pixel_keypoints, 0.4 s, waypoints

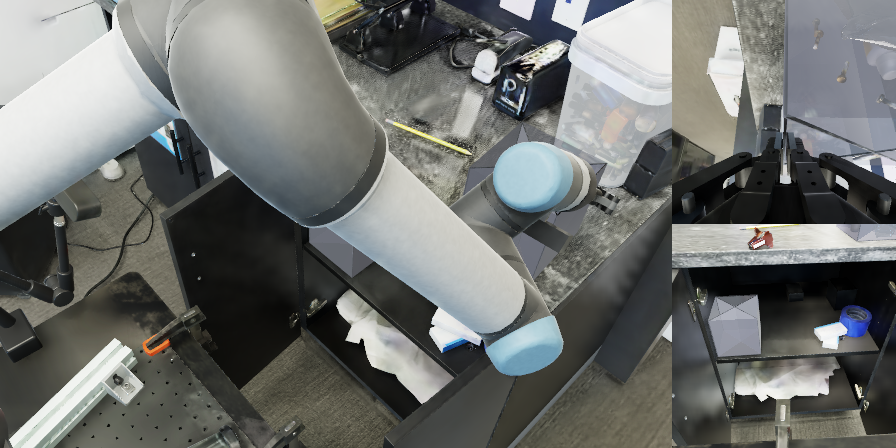R 363 -54 924, 53 -1 85, -73 -50 46, 3. Camera 1179, 0 -68 -74

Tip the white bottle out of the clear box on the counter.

R723411480755428477743421477
